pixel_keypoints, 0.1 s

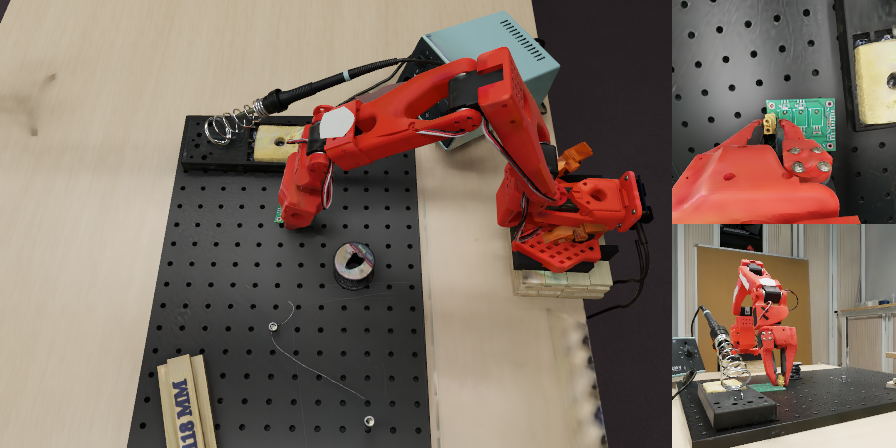R -49 -19 634, -25 41 88, 19 -87 46, 9. Camera 573, -2 -45 -89

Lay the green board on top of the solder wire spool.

R481397500457487503460466497
